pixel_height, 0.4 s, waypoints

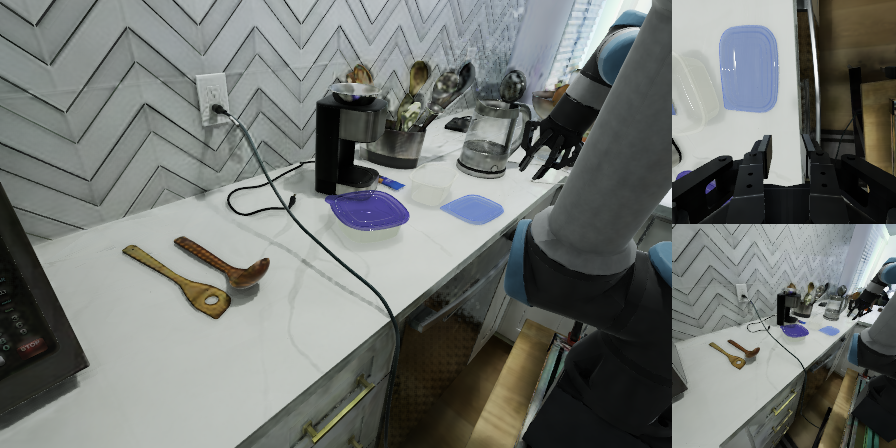R 444 295 722, -23 96 14, 63 26 -73, 26. Camera 477, 3 54 84, 100 -5 0

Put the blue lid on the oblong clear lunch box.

R503198066485504477500
